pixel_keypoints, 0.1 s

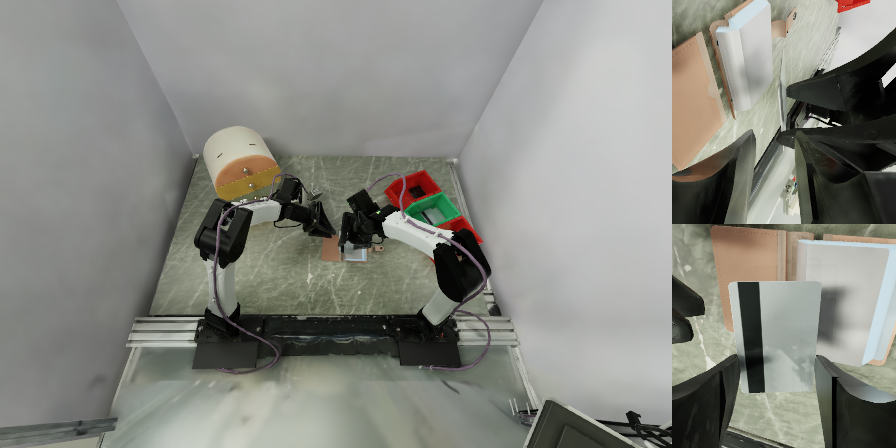R 41 67 992, -34 20 92, 93 22 30, 53. L -20 27 1004, 88 27 39, 47 -46 -75, 24. Camera 956, 3 -52 -85

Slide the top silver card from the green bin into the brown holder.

R525520505502523506519529504 L462498500496508504492515496
